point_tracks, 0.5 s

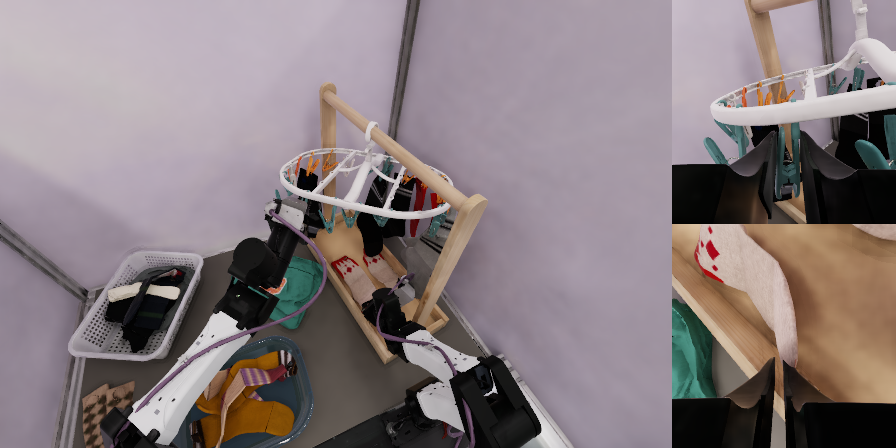R 99 255 929, -11 -18 98, 70 69 20, 4. L -73 -47 653, 32 -87 37, 94 33 -4, 17. Camera 916, 0 -68 -73
0: (376.3, 324.5, 0.812)
1: (364.6, 302.5, 0.926)
2: (369.8, 307.3, 0.931)
10: (282.0, 251.9, 0.609)
11: (311.0, 205.7, 0.653)
12: (295.4, 200.2, 0.654)

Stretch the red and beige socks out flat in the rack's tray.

0: (376.0, 324.5, 0.814)
1: (362.6, 299.7, 0.926)
2: (372.1, 308.3, 0.935)
10: (282.1, 251.8, 0.609)
11: (310.0, 205.3, 0.653)
12: (296.6, 200.6, 0.654)
